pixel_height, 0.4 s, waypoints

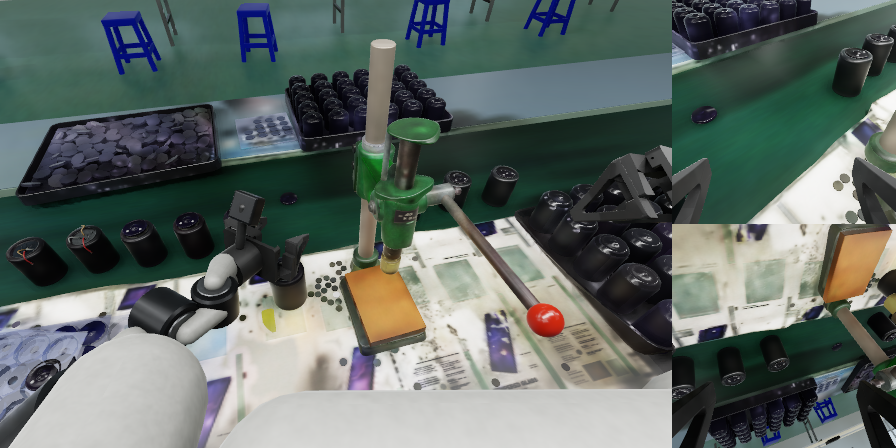R 331 287 297, -42 86 29, -89 -34 -30, 89. L -95 433 405, 47 26 84, 87 -3 -48, 89. Base. Camera 548, 0 72 70, 100 0 0

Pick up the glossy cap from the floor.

R603214262500500500501 L279192105479464511501 B500500500
